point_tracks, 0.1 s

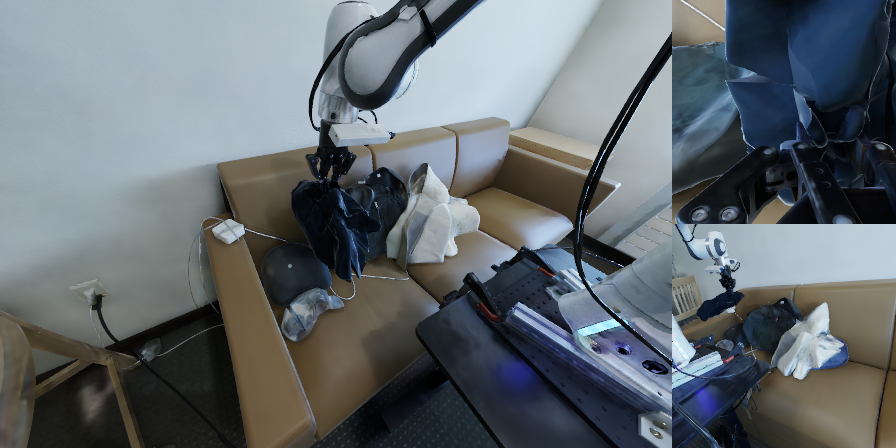R -21 -105 575, -14 77 62, -85 23 -48, 31. Camera 760, 6 -74 -67
0: (334.4, 141.1, 0.500)
1: (336.3, 184.4, 0.587)
2: (319.9, 187.1, 0.563)

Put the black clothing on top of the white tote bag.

0: (357.5, 132.6, 0.501)
1: (351.6, 177.5, 0.582)
2: (345.7, 178.6, 0.572)
